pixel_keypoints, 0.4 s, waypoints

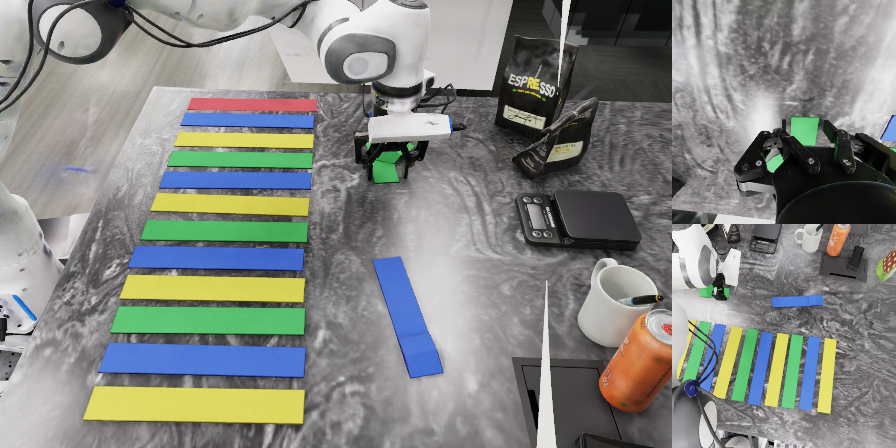R 100 -97 1102, -3 72 69, -99 5 -10, 67. Camera 711, 1 -72 -70

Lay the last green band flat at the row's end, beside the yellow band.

R554353503572427502526431503
